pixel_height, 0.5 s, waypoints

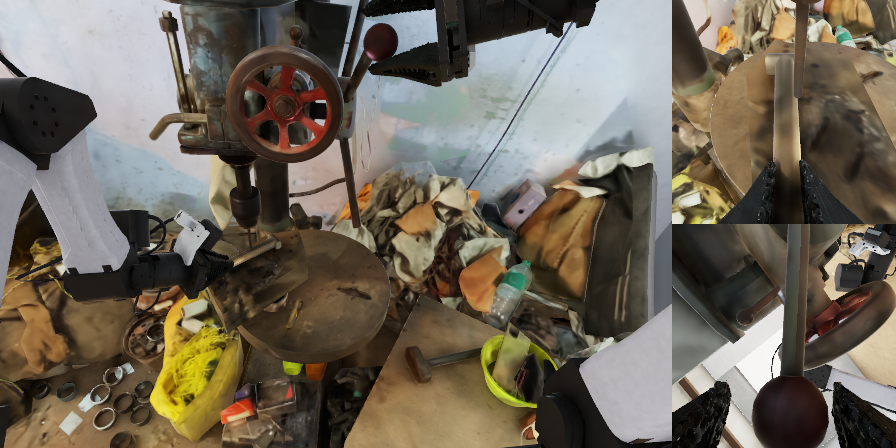R 50 91 431, -92 34 22, 13 77 -63, 62. L -185 513 493, 66 45 60, 68 0 -74, 16. Camera 623, 3 63 77, 100 -6 0

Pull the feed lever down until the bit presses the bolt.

R373045527496496503501 L227268104498502499484
